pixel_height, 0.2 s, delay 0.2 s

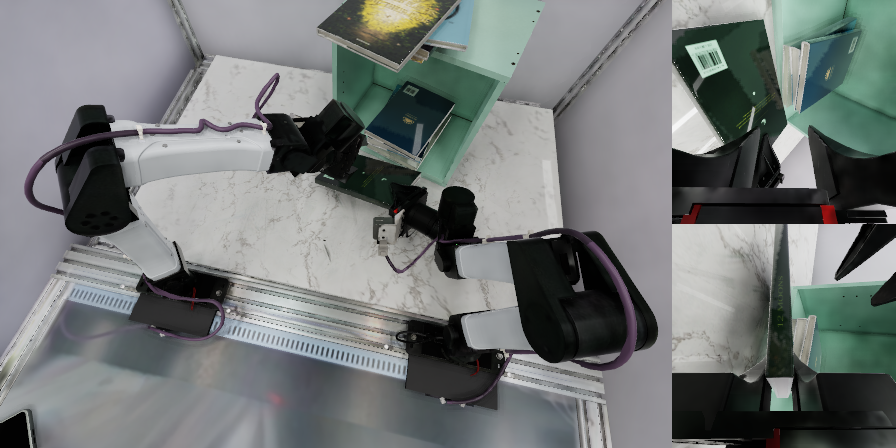R 132 632 379, -69 32 65, -6 -92 39, 17. L 45 557 426, 29 70 65, 37 -71 60, 55. Camera 717, 0 91 42, 100 0 0

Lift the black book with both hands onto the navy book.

R390186108511494501483 L351170140491506509499
